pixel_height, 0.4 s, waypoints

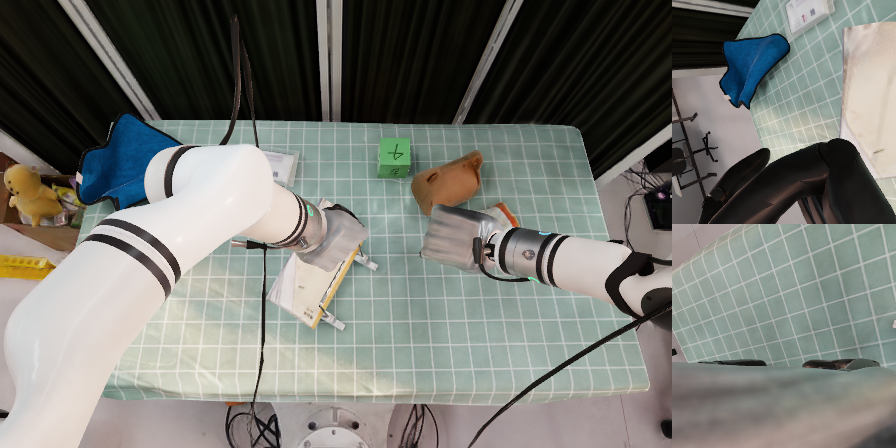R 200 606 187, 32 94 -11, -89 34 31, 28, tips -16 98 120, -30 121 141, -35 81 90, -47 85 70, -64 83 60. L -46 569 229, -65 68 34, 60 73 -33, 23, tips 31 96 115, 54 118 134, 46 80 79, 61 79 68, 78 78 56. Camera 847, 1 93 38, 100 -1 0

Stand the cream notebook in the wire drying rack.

R460259240501500500507t500501499i500499500 L301221289500500500505t500500500i500500500
